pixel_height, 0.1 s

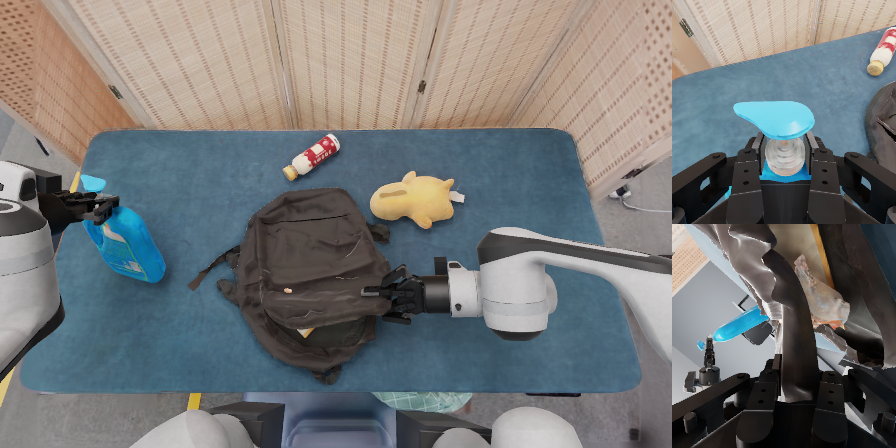R 67 749 161, -96 26 4, 15 66 -74, 9. L -453 612 316, 16 77 62, 96 3 -27, 33. Camera 878, -1 92 40, 100 1 0

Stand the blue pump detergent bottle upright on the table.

R371296129500500500491 L100197268516510496468
